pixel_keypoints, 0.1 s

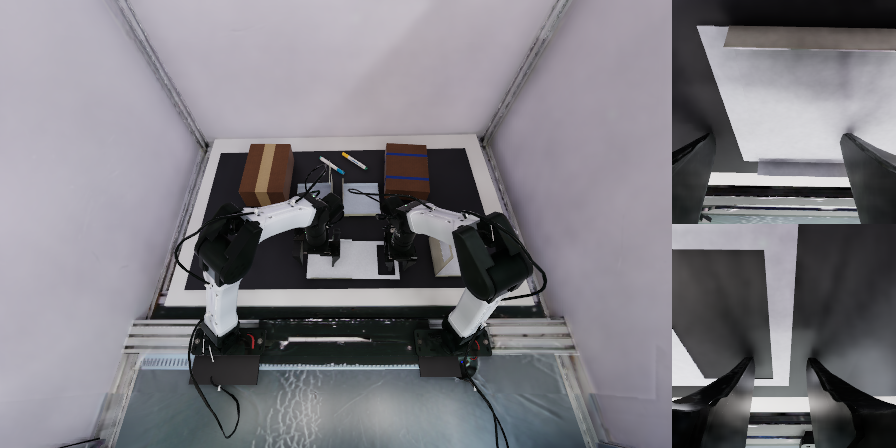R 191 128 887, 3 50 86, 100 -2 -3, 36. L -60 116 898, 0 53 85, 100 2 0, 89. Camera 855, -3 -49 -87

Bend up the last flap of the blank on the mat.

R568539502555563502569563502 L478531515495557517461555511
